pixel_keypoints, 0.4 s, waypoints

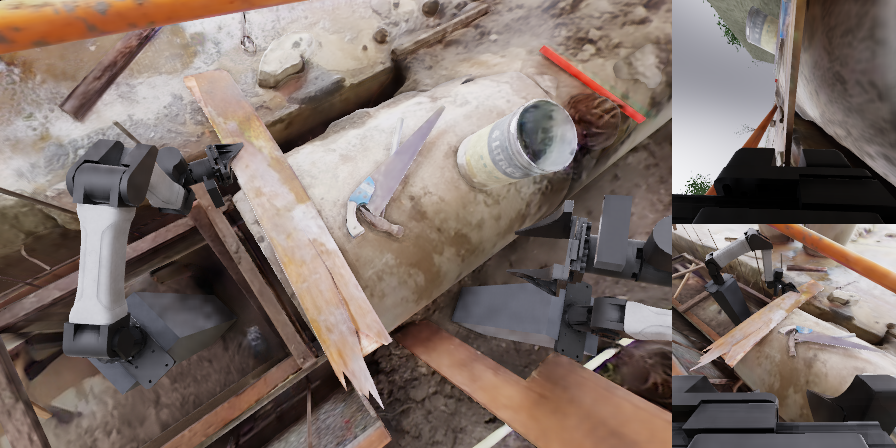R 325 52 527, -77 -12 62, 36 -90 26, 73. L -274 -221 839, 88 -37 29, -10 45 89, 4. Camera 884, 13 -24 -96

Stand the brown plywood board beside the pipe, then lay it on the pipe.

R771565500676580500686508500 L361404501407401533401371474
